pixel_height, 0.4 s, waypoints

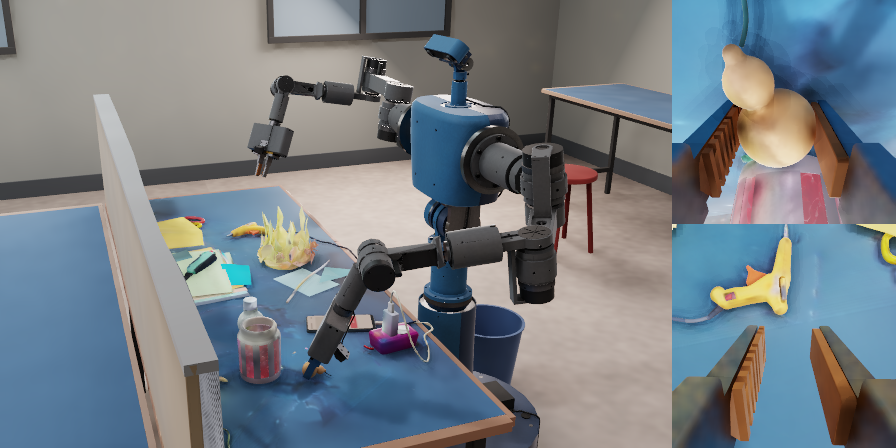R -235 656 2269, -26 88 -40, -84 0 55, 19. L -52 806 1343, -42 91 7, -19 -1 -98, 31. Camera 828, 0 34 94, 100 0 0

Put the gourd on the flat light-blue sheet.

R261173172500500500501 L311349067500500500495
